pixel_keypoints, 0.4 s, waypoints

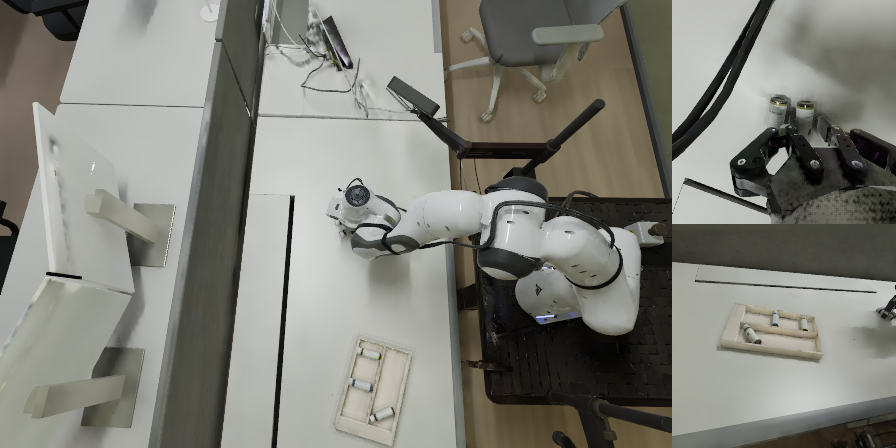R 57 23 1367, 0 29 96, 46 85 -26, 40. Camera 1325, 0 -30 -95

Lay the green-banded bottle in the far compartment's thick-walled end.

R517493498512500497518517499
